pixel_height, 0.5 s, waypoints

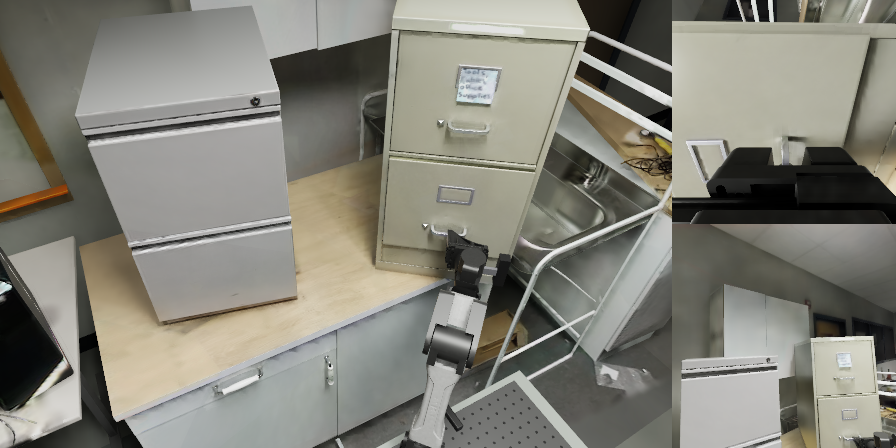R 299 943 949, 19 3 98, 0 100 -3, 7. Camera 1163, 0 69 72, 100 1 0

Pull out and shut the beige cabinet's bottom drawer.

R449228225501500501493
